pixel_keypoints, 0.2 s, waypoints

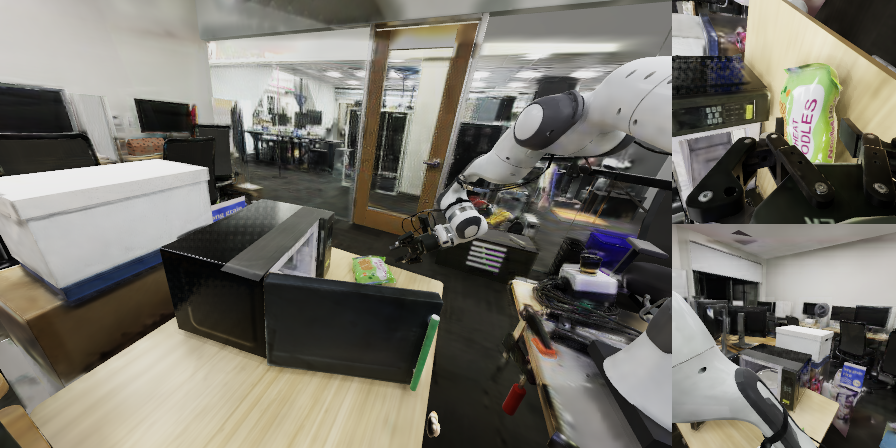R 234 122 967, -92 36 18, 40 84 38, 59. Camera 561, 8 -91 -40

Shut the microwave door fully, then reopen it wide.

R594493443561508457570527449
